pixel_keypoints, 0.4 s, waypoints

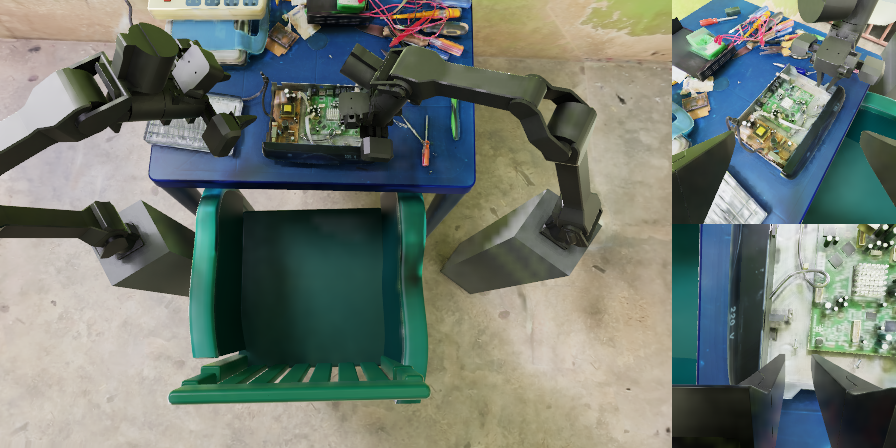R 61 -201 903, -27 22 94, -2 -97 22, 18. L -165 -210 694, 63 -24 74, 53 83 -18, 86. Camera 897, -1 -22 -98

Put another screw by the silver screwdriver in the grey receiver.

R608343503592394507594370507 L335315500
